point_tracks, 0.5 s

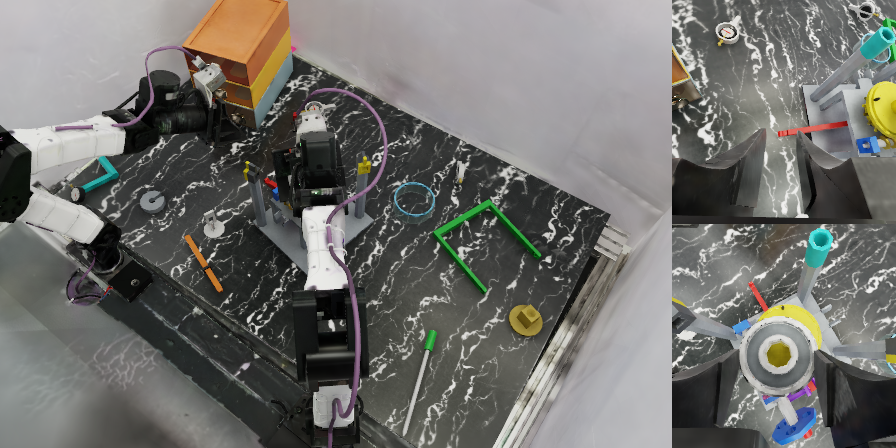R -59 -92 1121, -22 -39 90, 97 -19 15, 72. L -211 -202 1218, 81 -17 57, 56 52 -64, 30. Camera 1105, 1 -53 -85
0: (317.8, 198.4, 1.013)
1: (283.5, 181.6, 1.114)
2: (328.8, 173.2, 1.128)
10: (184.0, 134.7, 1.150)
11: (242.8, 134.9, 1.202)
12: (232.4, 125.3, 1.234)

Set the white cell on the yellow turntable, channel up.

0: (316.3, 193.9, 1.028)
1: (296.0, 170.3, 1.129)
2: (320.7, 167.3, 1.135)
10: (184.0, 134.7, 1.150)
11: (242.9, 135.0, 1.202)
12: (232.4, 125.3, 1.234)
